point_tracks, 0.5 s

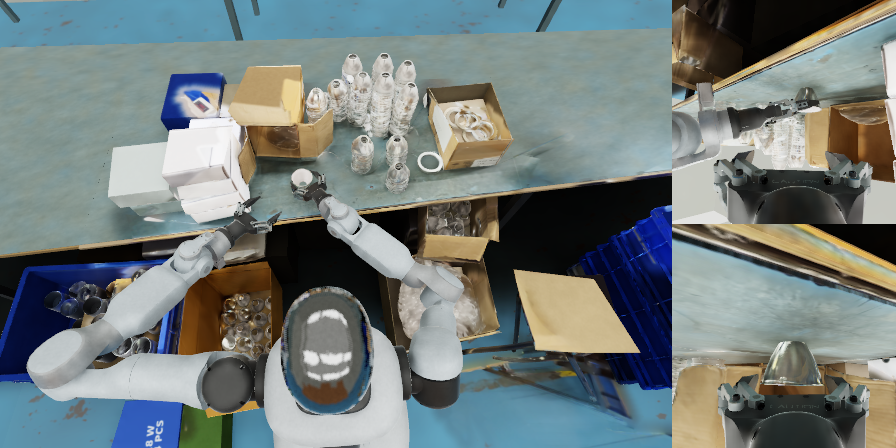R -127 -170 1334, -52 -56 64, -83 52 -22, 86. L -207 -61 1162, 62 -56 56, -78 -53 33, 93. Camera 1166, -2 -44 -90
0: (317.2, 193.8, 1.257)
1: (313.2, 169.9, 1.345)
2: (288.6, 184.2, 1.322)
10: (241.4, 226.0, 1.095)
11: (257.7, 195.6, 1.180)
12: (283.4, 214.1, 1.143)

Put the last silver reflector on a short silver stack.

0: (317.6, 192.9, 1.244)
1: (310.3, 170.7, 1.329)
2: (291.8, 181.3, 1.312)
10: (241.4, 226.0, 1.095)
11: (257.6, 195.6, 1.180)
12: (283.5, 214.2, 1.143)
